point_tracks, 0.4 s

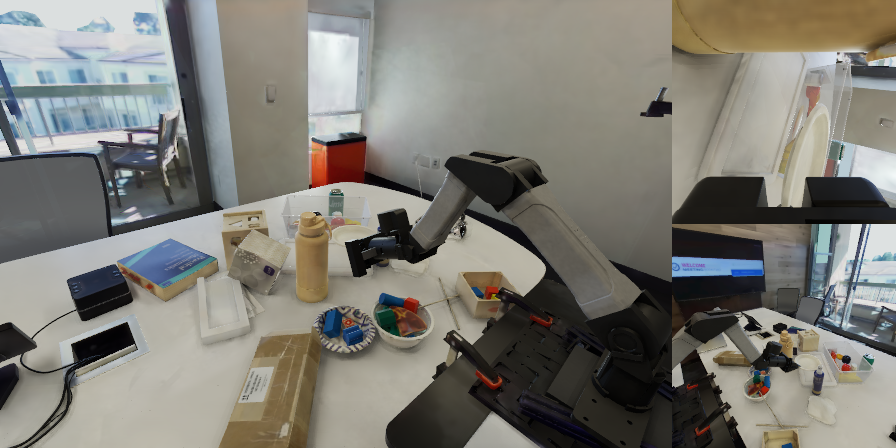R 98 61 962, -52 8 85, -25 -97 -6, 3. Camera 621, 3 -89 -46
0: (396.7, 243.5, 0.860)
1: (370.0, 248.6, 0.963)
2: (368.1, 241.0, 0.961)

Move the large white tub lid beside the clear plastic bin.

0: (388.3, 253.1, 0.926)
1: (364.5, 259.2, 1.028)
2: (362.5, 252.5, 1.028)
